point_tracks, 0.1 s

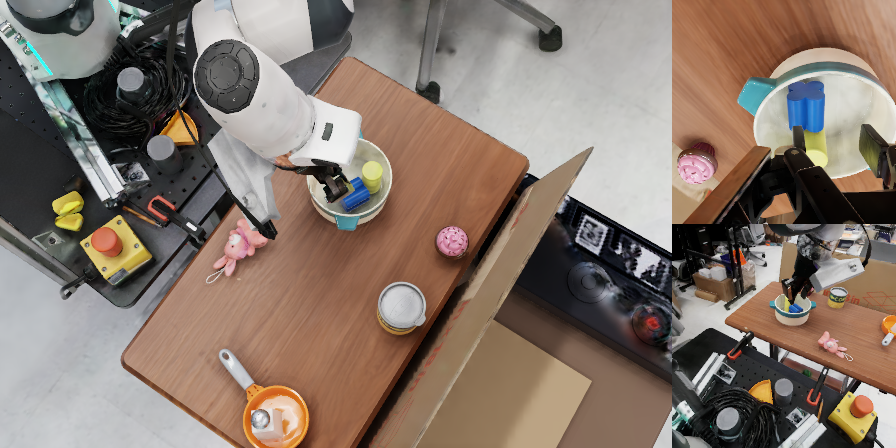R -1 -72 1022, 30 21 93, -48 -81 34, 45. Camera 1041, 0 -31 -95
0: (305.8, 146.6, 0.910)
1: (346.1, 191.6, 1.011)
2: (324.1, 155.1, 1.033)

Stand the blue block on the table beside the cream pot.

0: (309.4, 155.6, 0.917)
1: (352.1, 198.6, 1.015)
2: (328.3, 163.9, 1.039)
